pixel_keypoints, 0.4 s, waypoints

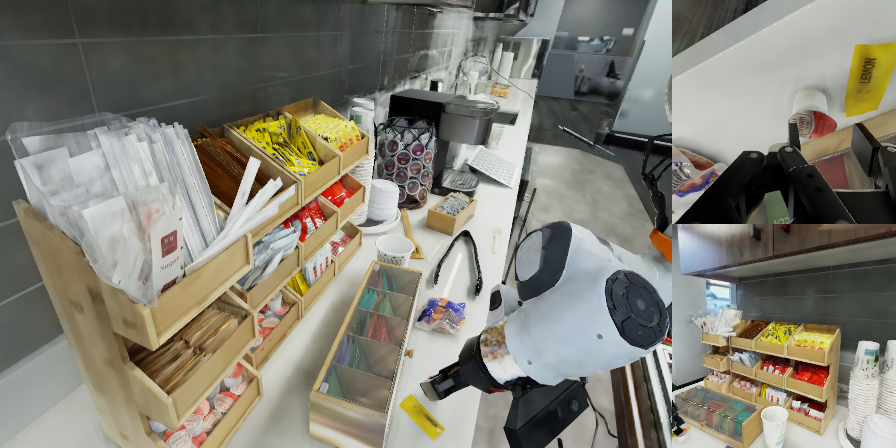R 165 256 614, -31 53 79, -84 23 -49, 44. Camera 559, 5 -88 -48

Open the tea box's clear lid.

R641634536612677514591712492
